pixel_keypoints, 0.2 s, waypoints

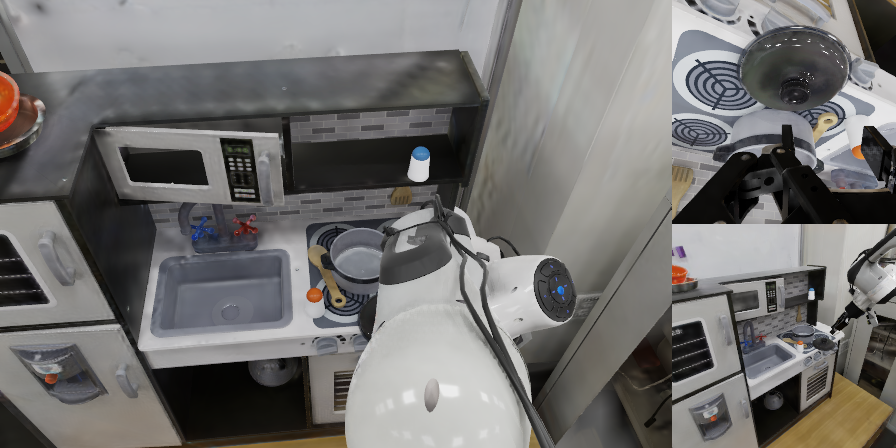R 109 137 892, -36 20 91, -81 42 -41, 54. Camera 858, 0 -67 -74

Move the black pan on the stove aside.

R609611519585597517550633515
